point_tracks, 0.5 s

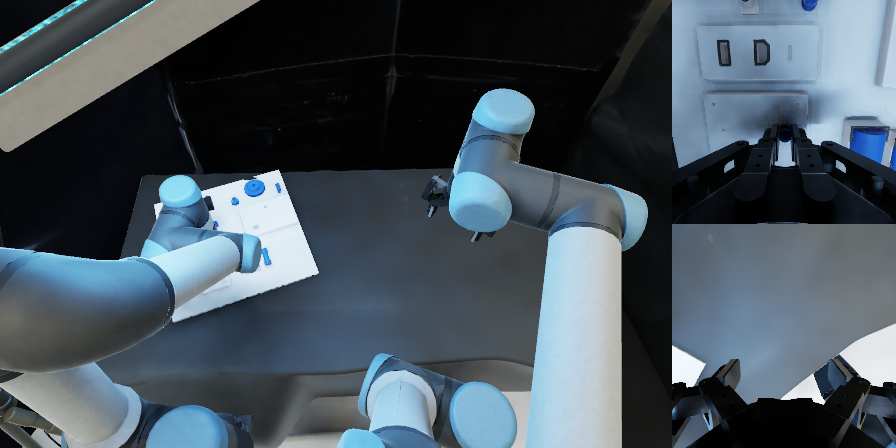R 229 1 796, 0 54 84, 80 51 -32, 85. L -319 91 1064, 0 55 84, 94 -29 20, 11. Camera 982, 0 -55 -84
0: (470.3, 186.8, 0.695)
1: (429.8, 210.9, 0.813)
2: (477.4, 238.4, 0.779)
10: (201.6, 234.5, 0.964)
11: (220.1, 256.7, 1.067)
12: (208.1, 260.5, 1.061)

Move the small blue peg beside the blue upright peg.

0: (470.3, 186.9, 0.695)
1: (429.8, 210.9, 0.813)
2: (477.4, 238.4, 0.779)
10: (201.5, 234.6, 0.962)
11: (223.0, 255.7, 1.068)
12: (205.0, 261.3, 1.059)
